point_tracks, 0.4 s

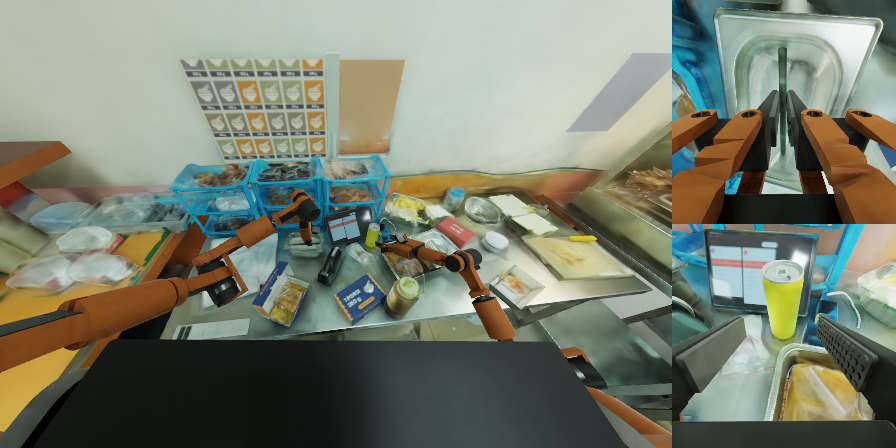R 211 72 840, -41 -13 90, 87 -35 34, 71. L -122 86 872, -1 53 85, 6 85 -53, 7. Base. Camera 770, 1 -69 -73
0: (402.9, 246.5, 0.732)
1: (375.2, 244.1, 0.825)
2: (391.1, 236.3, 0.856)
10: (306.5, 229.4, 0.771)
11: (309.6, 245.2, 0.865)
12: (309.7, 240.0, 0.879)
base: (0.000, 0.000, 0.000)

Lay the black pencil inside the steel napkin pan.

0: (403.0, 246.5, 0.732)
1: (375.1, 244.2, 0.824)
2: (391.3, 236.2, 0.856)
10: (306.2, 230.0, 0.768)
11: (309.3, 247.4, 0.858)
12: (309.4, 239.2, 0.880)
base: (0.000, 0.000, 0.001)
